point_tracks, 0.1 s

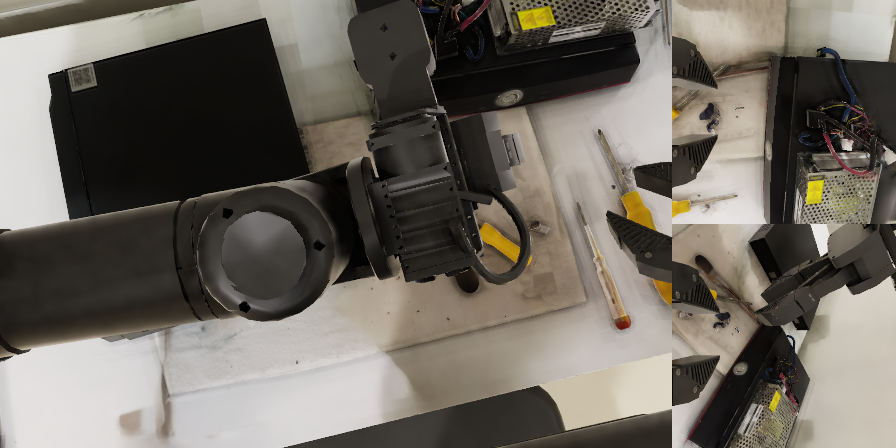R 247 -18 692, -72 -38 58, 57 -80 19, 41. L 110 -51 725, 21 -7 97, 94 -26 -22, 44. Camera 783, 0 -23 -97
0: (783.9, 260.9, 0.622)
1: (615.6, 232.4, 0.687)
2: (652.7, 173.6, 0.698)
10: (452.3, 165.2, 0.608)
11: (499.0, 154.9, 0.718)
12: (427.5, 174.8, 0.732)

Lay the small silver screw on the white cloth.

0: (783.8, 260.6, 0.622)
1: (615.3, 232.9, 0.687)
2: (652.8, 173.2, 0.698)
10: (450.4, 170.5, 0.601)
11: (498.2, 156.7, 0.711)
12: (424.6, 176.8, 0.725)
